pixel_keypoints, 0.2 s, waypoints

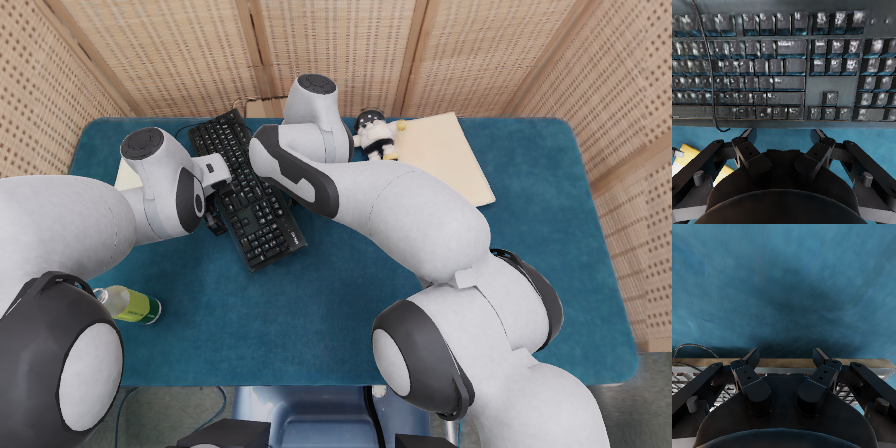R -127 -86 896, -29 48 83, 46 83 -32, 81. L -290 -25 879, 5 32 95, 46 83 -30, 85. Camera 854, 0 -36 -93

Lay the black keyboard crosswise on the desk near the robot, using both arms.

R454424469432450464454497465 L384466454415520461393464461
